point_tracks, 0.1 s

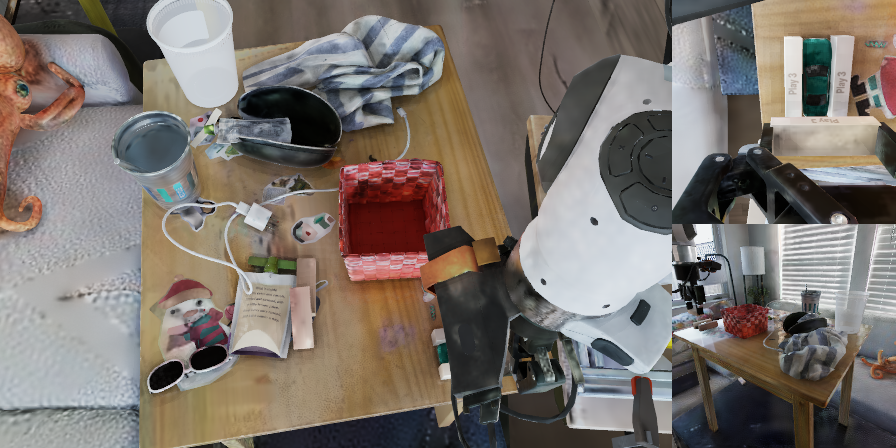R 186 126 593, 2 46 89, -11 -88 46, 74. Camera 660, -1 -45 -89
0: (537.1, 301.4, 0.486)
1: (513.8, 379.4, 0.571)
2: (492.6, 296.6, 0.614)

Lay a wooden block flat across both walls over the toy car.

0: (530.6, 303.9, 0.499)
1: (503.6, 361.0, 0.594)
2: (491.6, 314.9, 0.618)
